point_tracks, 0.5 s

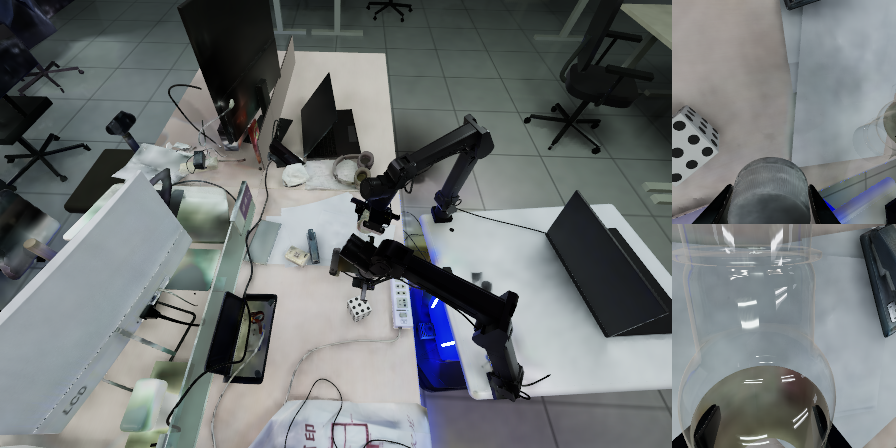R 105 -2 1001, -32 63 70, -93 -36 -10, 54. L 76 131 837, -13 21 97, 18 -96 23, 41. Camera 945, 0 -56 -83
0: (381.5, 199.4, 0.917)
1: (376.2, 227.3, 1.005)
2: (356.6, 219.6, 0.998)
10: (372.4, 266.7, 0.720)
11: (363.8, 259.1, 0.844)
12: (360.4, 280.0, 0.830)

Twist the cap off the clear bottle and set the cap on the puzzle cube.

0: (377.8, 210.7, 0.930)
1: (377.5, 230.6, 1.030)
2: (368.4, 228.7, 1.033)
10: (370.3, 279.4, 0.738)
11: (362.3, 287.9, 0.849)
12: (361.5, 294.7, 0.840)
